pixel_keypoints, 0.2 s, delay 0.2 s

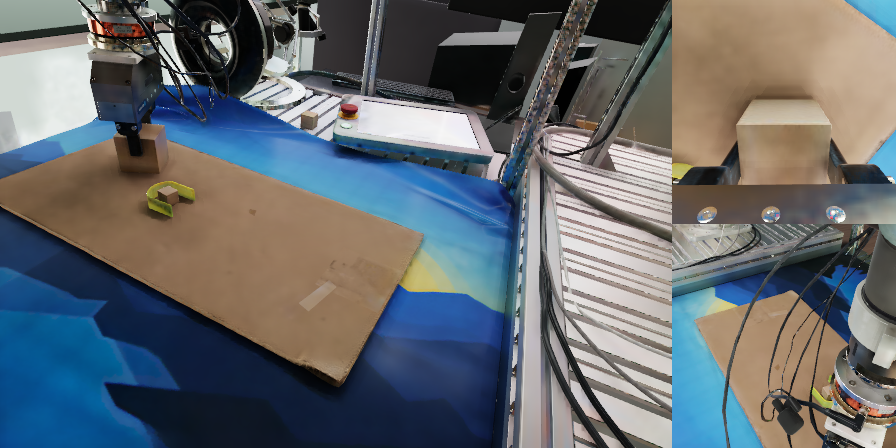R -312 -134 635, -12 81 58, -7 -59 80, 58. Camera 354, 12 -80 -58

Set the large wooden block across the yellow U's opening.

R294241469300375478315350467
